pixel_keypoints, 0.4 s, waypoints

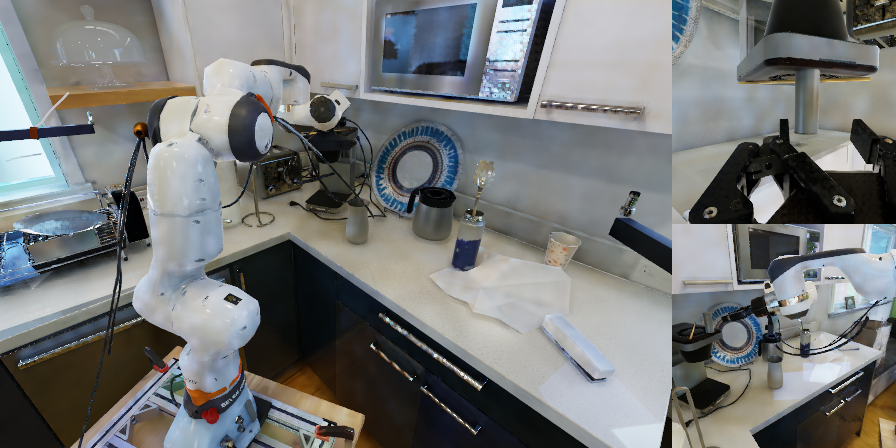R -34 -374 1168, 1 -20 98, -100 0 1, 60. Camera 626, 0 -88 -47

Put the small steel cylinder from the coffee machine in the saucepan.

R491349580500354572483355572
